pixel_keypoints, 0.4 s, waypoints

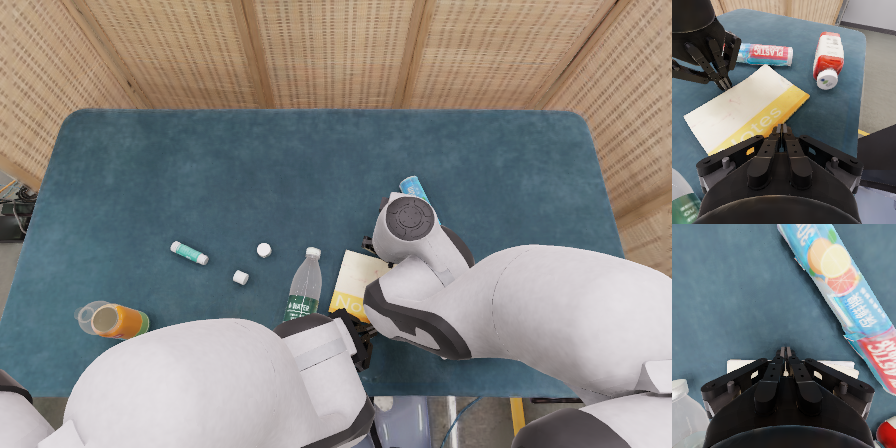R 118 68 869, 4 23 97, 96 25 -10, 1. L 69 223 801, 63 -3 77, 44 83 -33, 1. Camera 857, 0 -36 -93

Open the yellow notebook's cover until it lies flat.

R558530506549542505555545506 L498678517536661515534652513
